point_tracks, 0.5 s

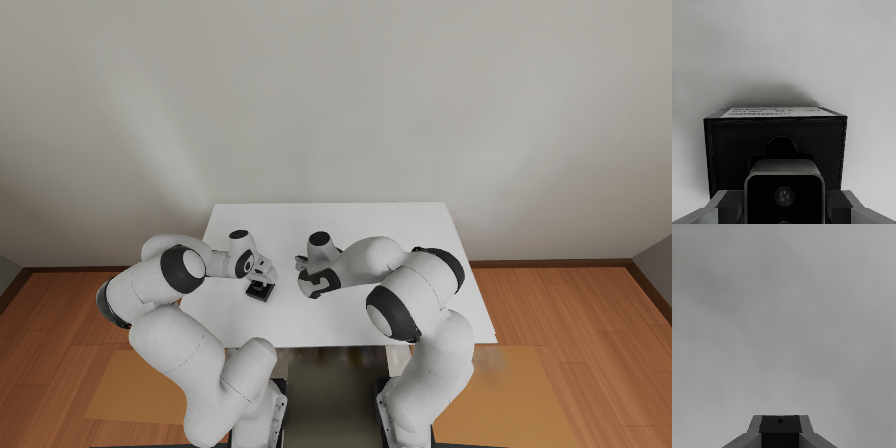R -64 224 1100, -3 63 78, 94 28 -18, 0. L -339 256 1172, 8 77 63, 94 15 -30, 42. Camera 1154, 2 -62 -78
0: (320.0, 263.6, 1.007)
1: (318.1, 277.9, 1.102)
2: (322.6, 279.4, 1.098)
10: (250.9, 263.8, 1.096)
11: (264.6, 284.0, 1.162)
12: (252.5, 281.0, 1.181)

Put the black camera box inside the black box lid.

0: (320.0, 263.6, 1.007)
1: (317.9, 277.8, 1.102)
2: (322.9, 279.5, 1.098)
10: (251.9, 266.7, 1.094)
11: (264.4, 284.1, 1.174)
12: (252.8, 280.5, 1.188)
